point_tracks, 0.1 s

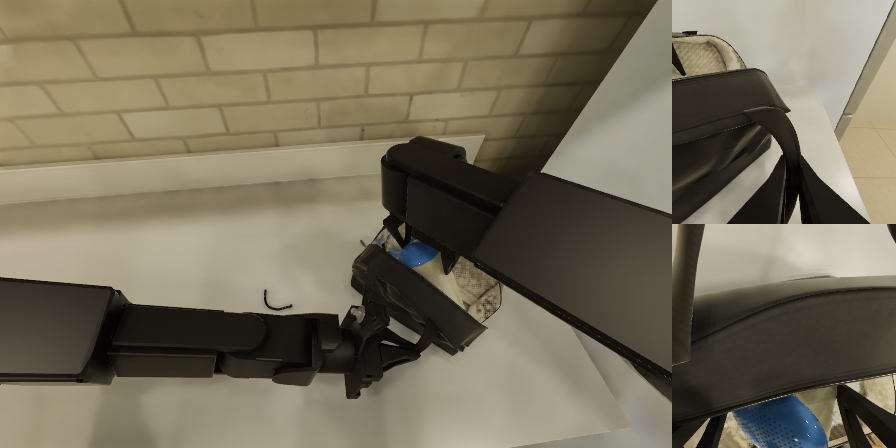R 148 51 499, 14 76 64, 66 41 -63, 81. L 104 181 427, 96 13 24, 8 70 -71, 8. Base. Camera 569, 0 -63 -78
0: (430.7, 195.1, 0.423)
1: (401.7, 241.1, 0.531)
2: (454.1, 270.3, 0.468)
10: (327.5, 349.4, 0.399)
11: (412.7, 362.7, 0.417)
12: (407.7, 342.5, 0.437)
base: (0.000, 0.000, 0.000)

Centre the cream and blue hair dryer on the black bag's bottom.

0: (430.2, 196.6, 0.425)
1: (403.7, 243.5, 0.530)
2: (450.5, 269.6, 0.473)
10: (327.5, 349.5, 0.399)
11: (411.9, 359.6, 0.420)
12: (408.4, 345.4, 0.434)
